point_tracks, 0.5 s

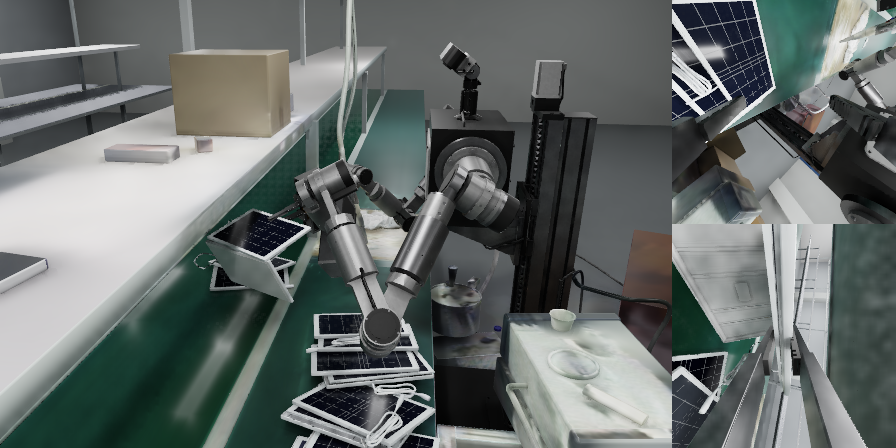R -162 -8 1487, -79 41 -45, -16 -85 -50, 14. L 48 79 1280, 33 44 84, 9 -90 43, 88. Camera 728, 0 -94 -34
0: (311.1, 202.8, 1.542)
1: (275.1, 226.5, 1.496)
2: (272.3, 215.5, 1.479)
10: (340.0, 236.9, 1.180)
11: (359.1, 237.5, 1.304)
12: (355.8, 281.8, 1.257)

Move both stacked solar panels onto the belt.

0: (305.4, 203.2, 1.539)
1: (268.5, 224.8, 1.491)
2: (266.7, 218.2, 1.481)
10: (340.0, 236.9, 1.180)
11: (359.1, 237.4, 1.304)
12: (355.7, 281.8, 1.257)
